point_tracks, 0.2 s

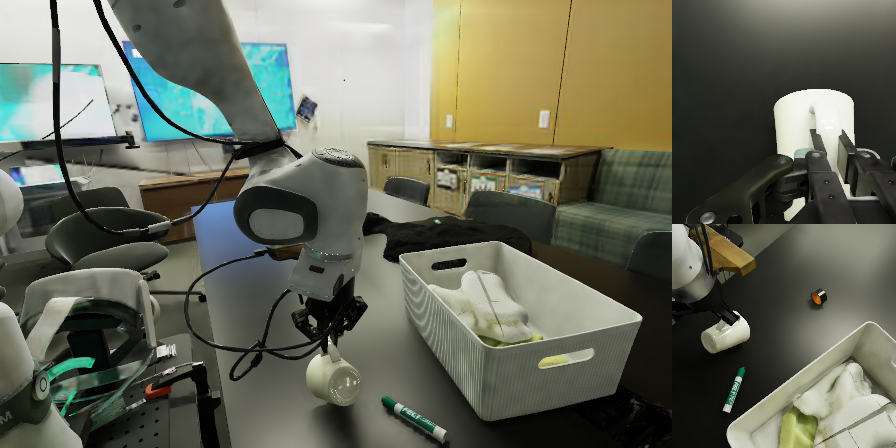R -13 214 592, -4 88 47, 93 -14 35, 14. Camera 508, -6 -95 -30
0: (331.4, 291.1, 0.535)
1: (319.9, 346.1, 0.586)
2: (337.8, 341.0, 0.598)

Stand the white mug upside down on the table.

0: (326.6, 280.8, 0.561)
1: (324.7, 340.8, 0.597)
2: (335.1, 338.0, 0.603)
